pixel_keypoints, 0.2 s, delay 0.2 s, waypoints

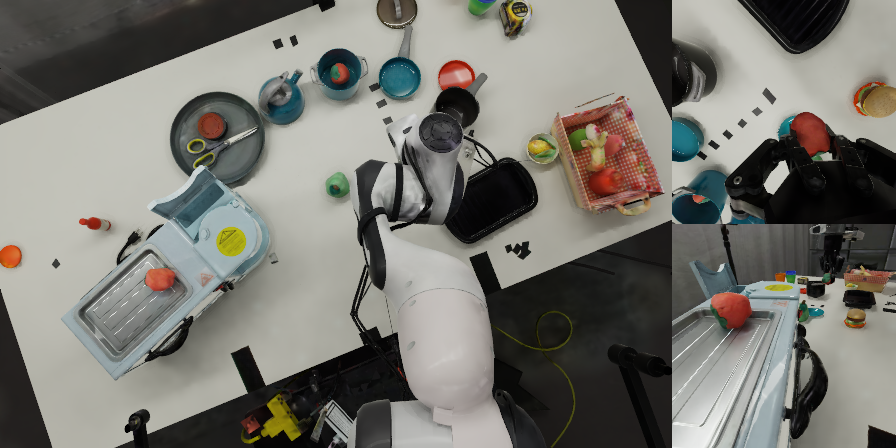R 163 -104 1006, 0 11 99, -29 95 -10, 39. Camera 1141, 0 -9 -100

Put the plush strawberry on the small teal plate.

R542411545538422538537434542
